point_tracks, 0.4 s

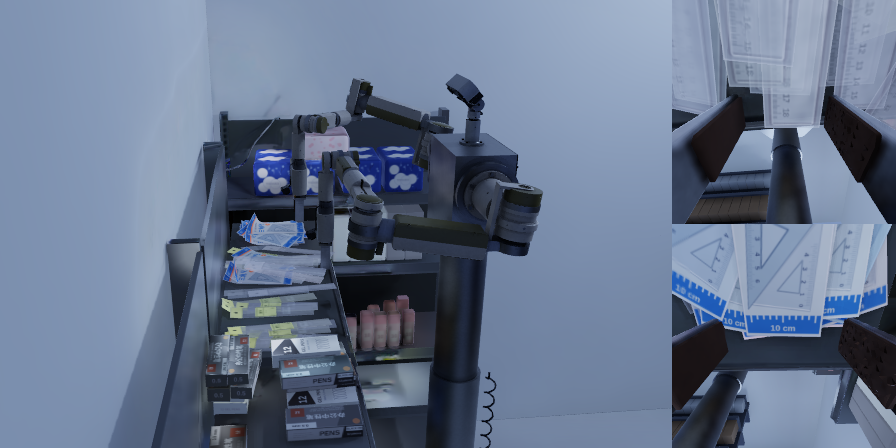R -122 -36 2199, -2 94 35, -11 -35 93, 83. L -31 105 1957, -1 94 34, -1 -34 94, 60. Camera 793, 0 -94 -34
0: (298.5, 177.6, 2.157)
1: (299.6, 218.4, 2.151)
2: (297.7, 207.7, 2.247)
10: (325.7, 221.4, 1.916)
11: (325.6, 254.9, 1.995)
12: (325.4, 265.8, 1.920)

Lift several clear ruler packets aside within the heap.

0: (298.5, 177.6, 2.157)
1: (299.6, 218.4, 2.151)
2: (297.7, 207.6, 2.247)
10: (324.2, 221.9, 1.914)
11: (324.2, 254.6, 1.999)
12: (323.9, 267.2, 1.911)
